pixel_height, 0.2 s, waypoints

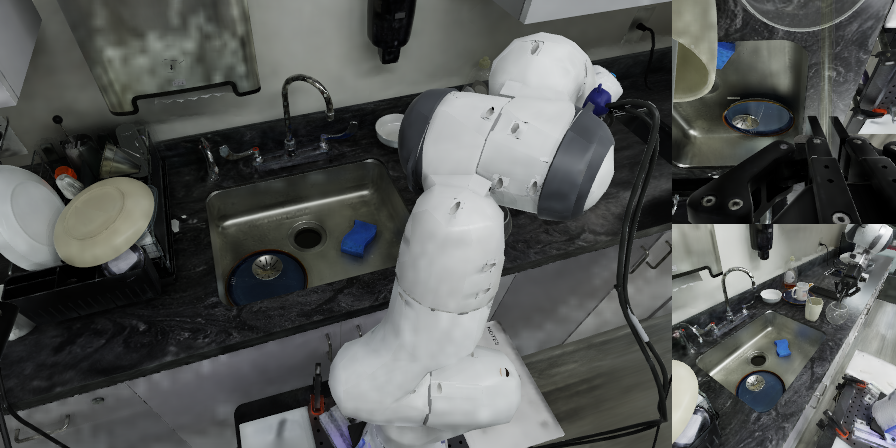R 296 703 658, -59 79 -16, 23 -2 -97, 10. Camera 868, 0 76 65, 100 0 0

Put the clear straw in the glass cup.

R469199158504500499490
